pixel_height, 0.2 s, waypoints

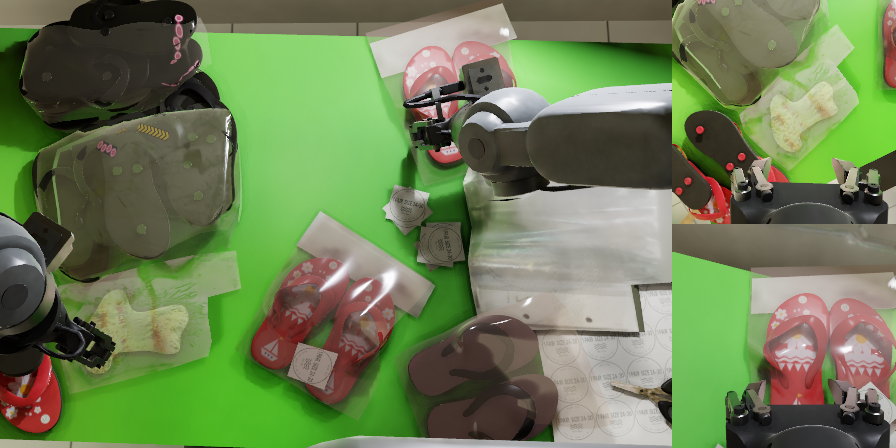R 147 1063 406, -11 91 39, 96 -1 29, 72. L -287 921 99, -2 100 -3, 87 0 -50, 71. Camera 1086, 0 97 24, 100 0 0

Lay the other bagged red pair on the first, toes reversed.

R442123017500500500460 L079337165501500500501
